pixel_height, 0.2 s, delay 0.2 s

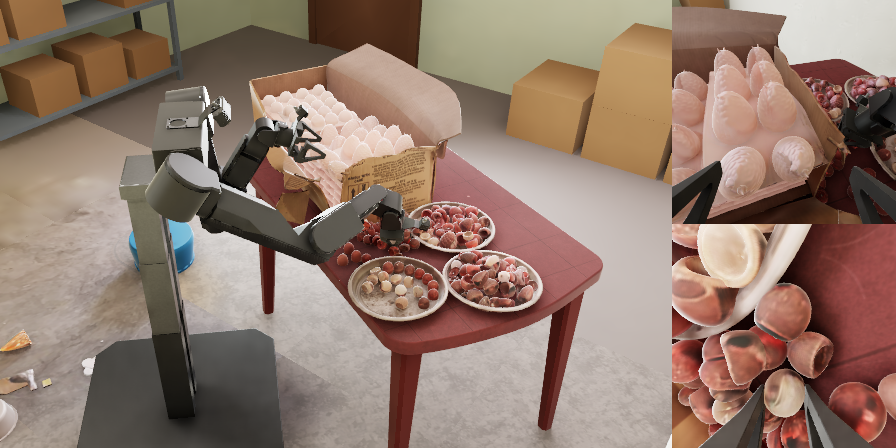R 170 1194 1658, 11 93 34, -12 35 -93, 29. L -48 953 1791, 92 37 13, 14 1 -99, 99. Camera 1217, 0 56 83, 100 0 0

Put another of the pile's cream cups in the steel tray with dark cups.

R396227067500500499495
